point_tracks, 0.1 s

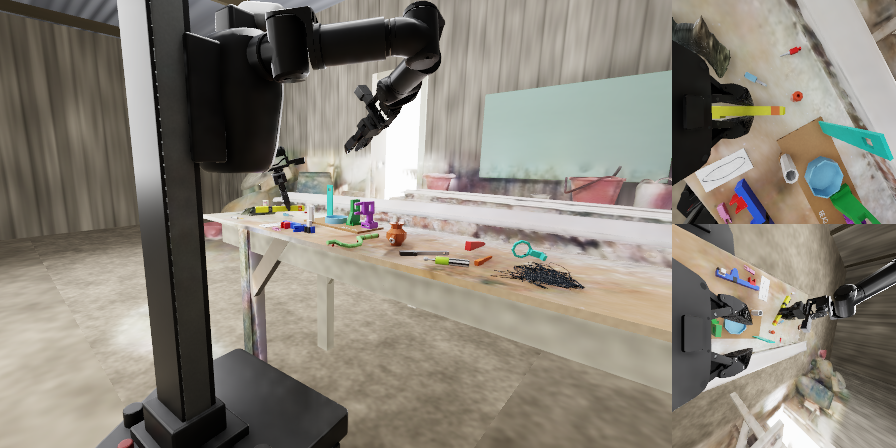R 61 -283 1311, -44 44 78, 74 -31 60, 46. L -216 -73 1540, 25 94 24, 23 18 -96, 18. Camera 258, 0 -98 -18
0: (367.9, 130.3, 1.217)
1: (345.7, 152.3, 1.291)
2: (357.9, 149.1, 1.330)
10: (280.7, 182.4, 1.512)
11: (288.7, 208.5, 1.522)
12: (287.9, 207.4, 1.558)

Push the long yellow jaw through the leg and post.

0: (363.7, 136.0, 1.231)
1: (341.3, 155.8, 1.308)
2: (355.3, 155.8, 1.343)
10: (280.7, 182.3, 1.512)
11: (288.6, 208.3, 1.529)
12: (288.1, 207.6, 1.551)
